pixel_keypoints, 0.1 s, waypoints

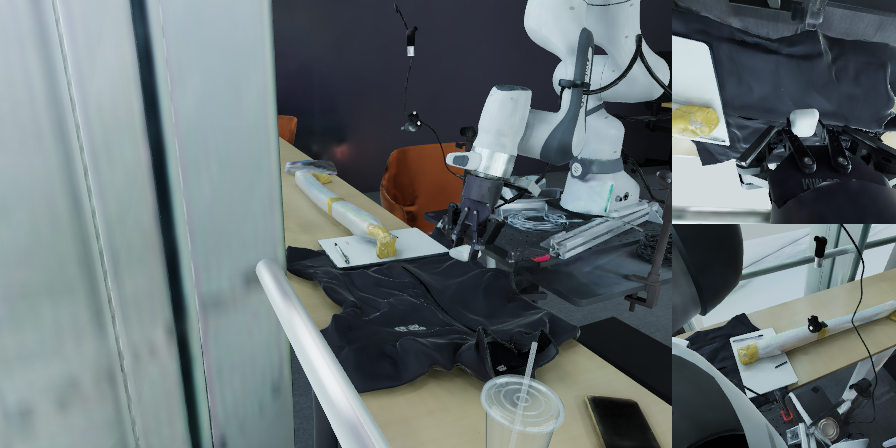R 272 60 1055, -21 95 22, 49 29 -82, 45. Camera 534, 0 -94 -35

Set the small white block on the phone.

R662475430641562410653567443
